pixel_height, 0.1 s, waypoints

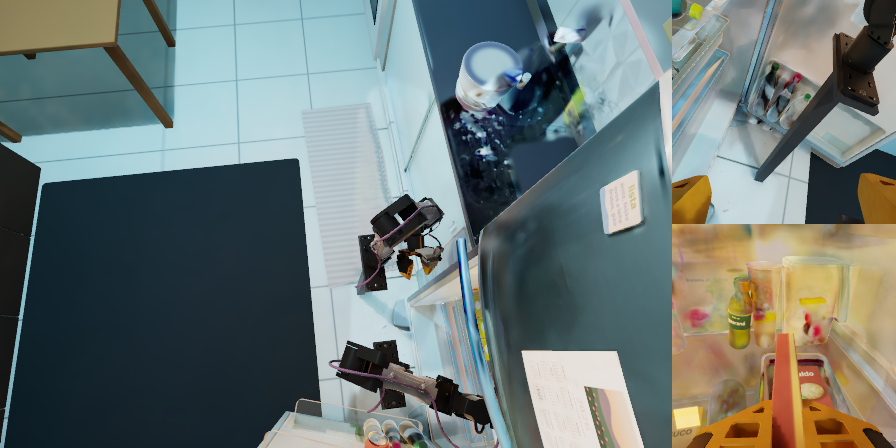R 506 1104 -161, 99 8 -12, -11 -7 -99, 8. L 274 1250 236, 9 43 -90, -89 -37 -27, 70. Camera 1248, 0 95 31, 100 0 0

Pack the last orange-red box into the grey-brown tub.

R533411134502496507492 L418274000500499500501
